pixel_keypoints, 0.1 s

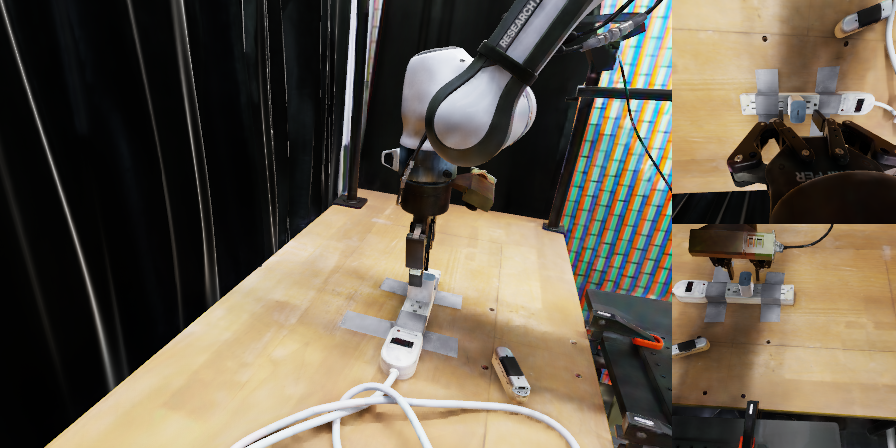R 140 82 711, 1 93 38, -35 36 -87, 56. Camera 426, 4 -92 -40

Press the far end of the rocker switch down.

R586446447585546426581561473
